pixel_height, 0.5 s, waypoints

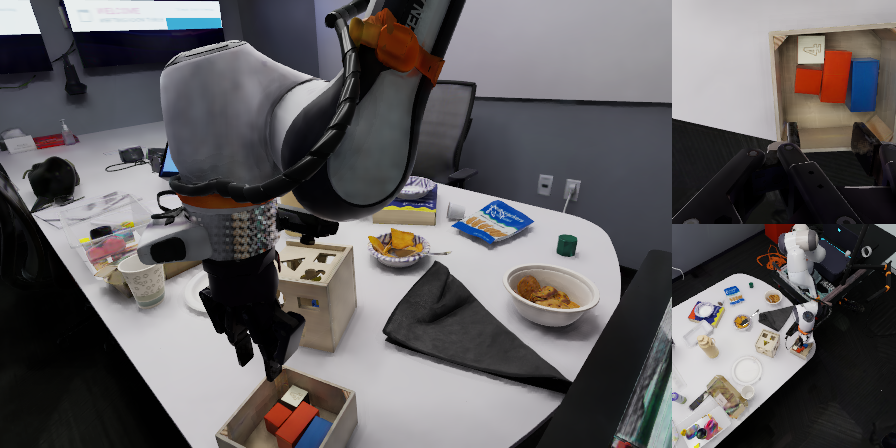R -120 337 346, -4 100 3, 84 5 -54, 43. Camera 483, -3 42 91, 100 8 0

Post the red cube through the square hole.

R250403101502504504499
